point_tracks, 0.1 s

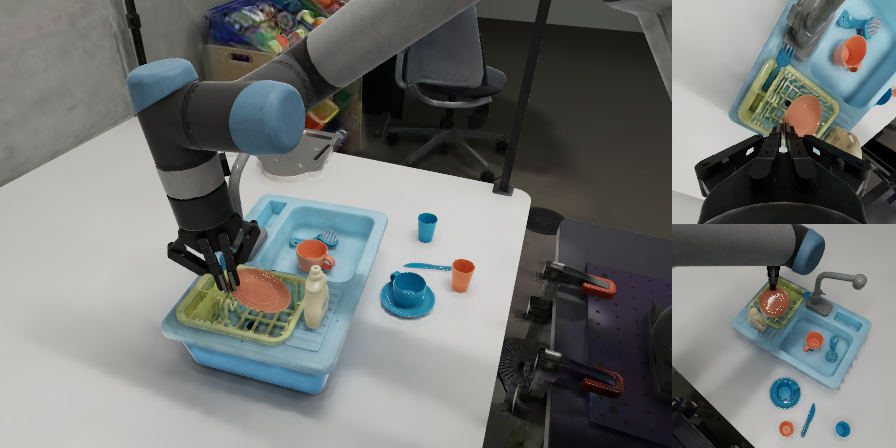R -156 78 702, 13 82 55, 95 -26 17, 6. Camera 642, 0 -81 -59
0: (203.6, 207.8, 0.636)
1: (218.3, 281.0, 0.700)
2: (235.9, 275.9, 0.704)

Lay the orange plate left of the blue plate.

0: (201.0, 190.4, 0.622)
1: (217.3, 266.0, 0.687)
2: (231.4, 262.1, 0.690)
